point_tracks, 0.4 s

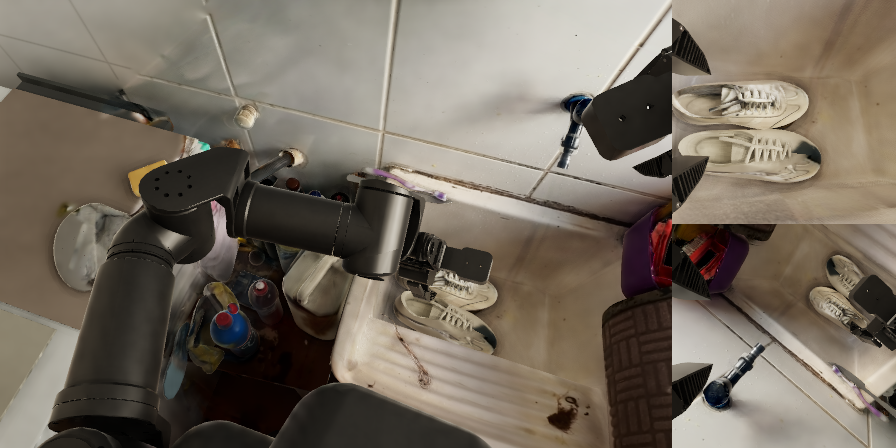R 336 -94 484, 15 17 97, -38 -90 21, 52. L 198 102 861, 41 32 85, -32 93 -20, 67. Camera 751, 0 -45 -89
0: (708.7, 90.5, 0.367)
1: (651.5, 168.3, 0.477)
2: (618.2, 113.5, 0.492)
10: (421.0, 259.7, 0.758)
11: (429.0, 295.8, 0.852)
12: (441.2, 254.3, 0.869)

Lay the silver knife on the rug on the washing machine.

0: (708.2, 90.7, 0.368)
1: (651.2, 168.3, 0.477)
2: (618.0, 113.5, 0.492)
10: (390.9, 228.2, 0.701)
11: (413.9, 255.7, 0.798)
12: (424.3, 226.5, 0.799)
